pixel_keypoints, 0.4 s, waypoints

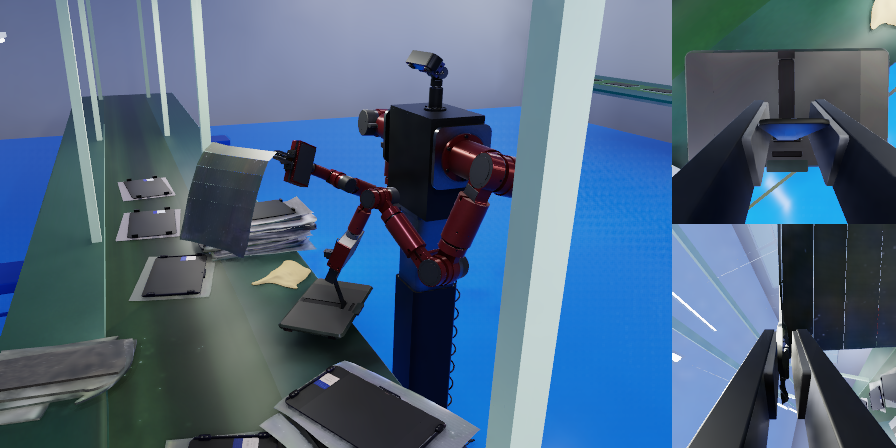R -197 -236 2064, -67 -21 -71, -21 97 -9, 9. L -10 155 1800, -38 82 43, 31 -33 89, 28. Camera 935, 0 -94 -34

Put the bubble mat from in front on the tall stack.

R455399496425377510423384511 L512546522499589518496595528
